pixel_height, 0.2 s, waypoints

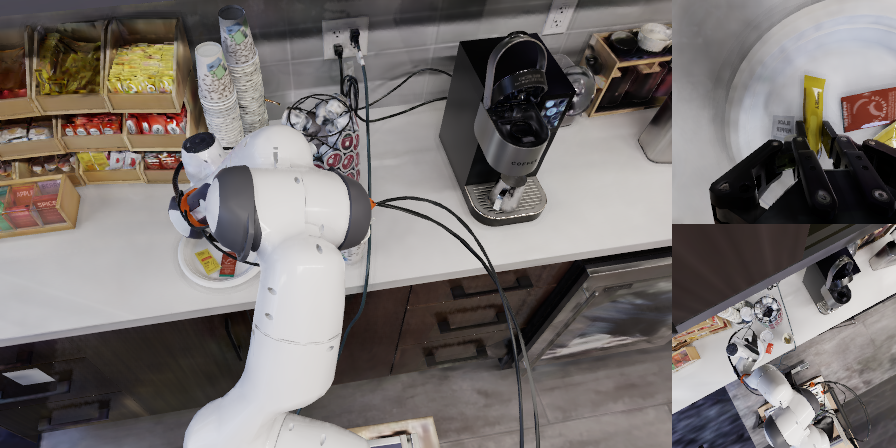R -278 1063 715, 0 100 0, -25 0 -97, 18. Camera 1078, -1 81 58, 100 1 0

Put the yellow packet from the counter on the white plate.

R229238016500500500514
